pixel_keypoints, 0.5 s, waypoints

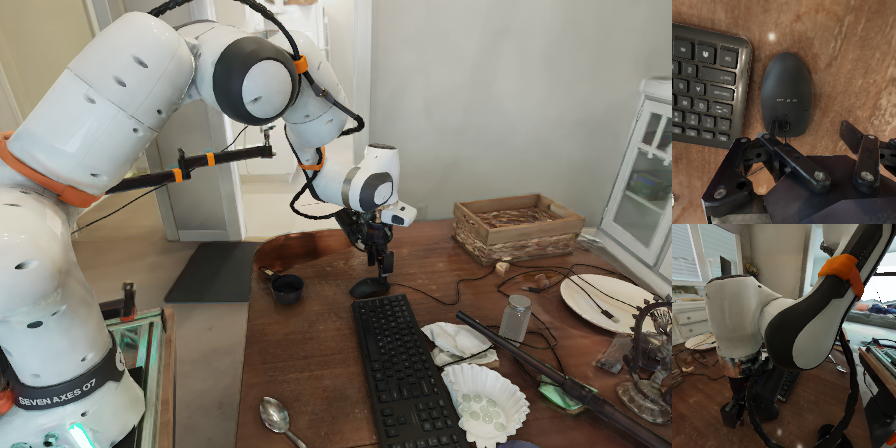R 108 130 1012, 1 89 46, -28 -44 86, 76. Camera 617, -2 -89 -46

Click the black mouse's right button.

R542517504548592502534560508
